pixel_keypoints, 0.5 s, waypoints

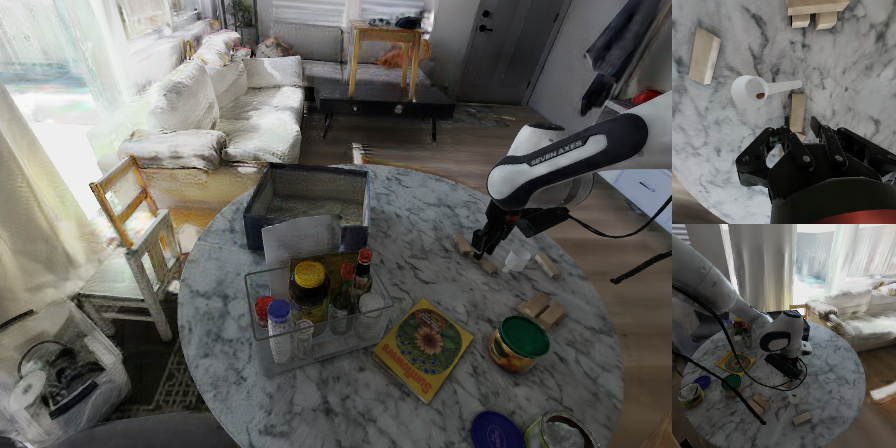R 385 75 850, -7 78 62, -85 27 -45, 43. Camera 600, 7 -78 -63

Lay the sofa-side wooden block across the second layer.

R661495517652541518635555515
